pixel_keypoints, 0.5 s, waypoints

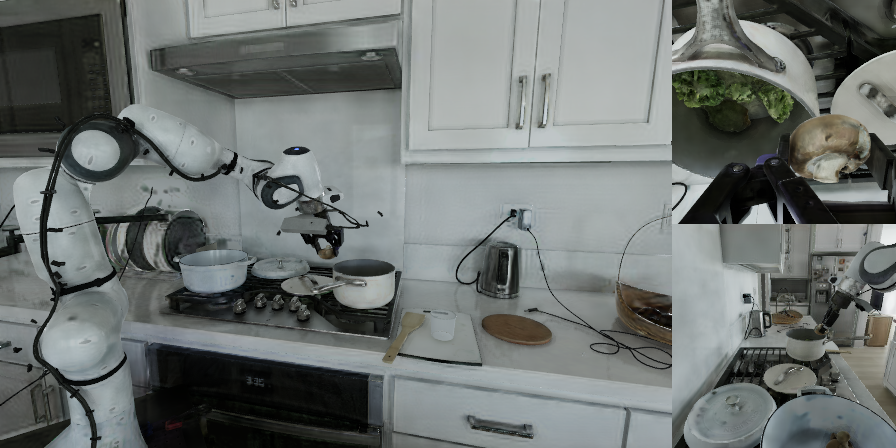R -26 88 1084, 22 81 54, -90 -3 43, 54. Camera 476, -1 -99 -16

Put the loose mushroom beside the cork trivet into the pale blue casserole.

R429489572443533587424535554
